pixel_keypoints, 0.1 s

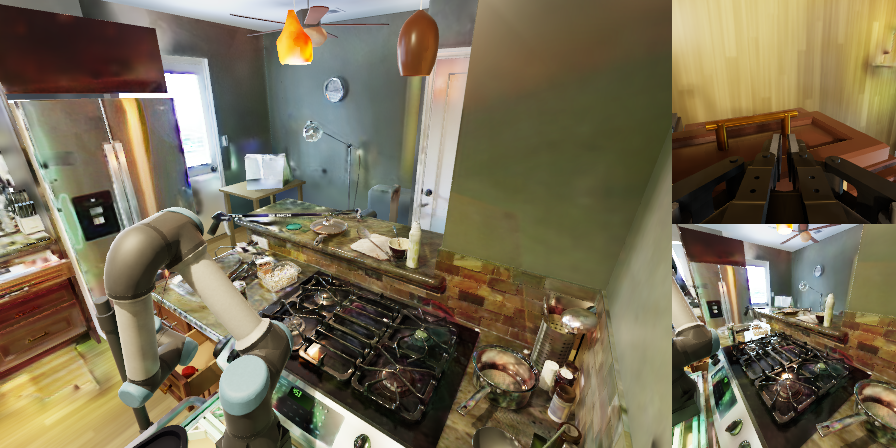R -654 516 1120, -30 72 62, -74 -59 32, 6. Camera 1070, 0 -92 -39

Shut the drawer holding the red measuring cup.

R321696514326720518324715514
